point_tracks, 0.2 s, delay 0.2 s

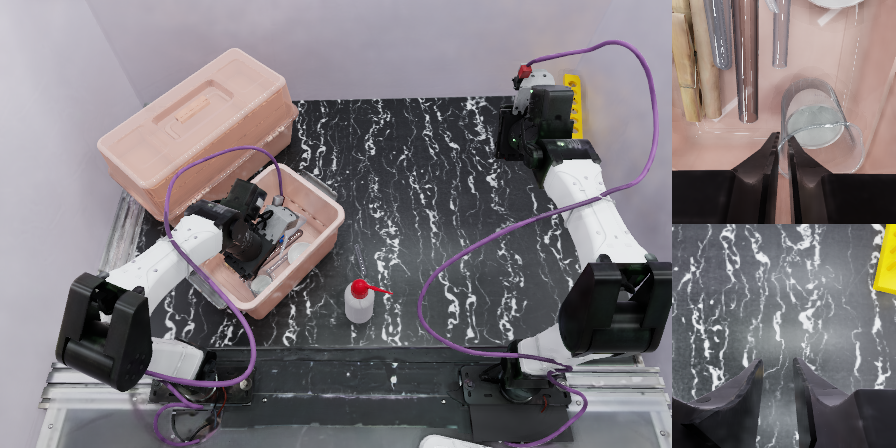R 340 -164 913, 2 -40 92, 100 -1 -2, 23. L -175 102 956, 19 33 92, 75 56 -36, 8. Camera 941, -3 -50 -86
0: (527.1, 158.5, 0.803)
1: (494.3, 142.6, 0.913)
2: (516.0, 142.3, 0.912)
10: (229.7, 257.4, 0.845)
11: (257.6, 276.5, 0.951)
12: (248.6, 268.6, 0.961)

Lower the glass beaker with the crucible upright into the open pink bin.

0: (527.0, 158.5, 0.803)
1: (494.3, 142.5, 0.913)
2: (515.9, 142.2, 0.912)
10: (230.3, 257.8, 0.848)
11: (257.3, 276.2, 0.955)
12: (249.9, 269.7, 0.963)
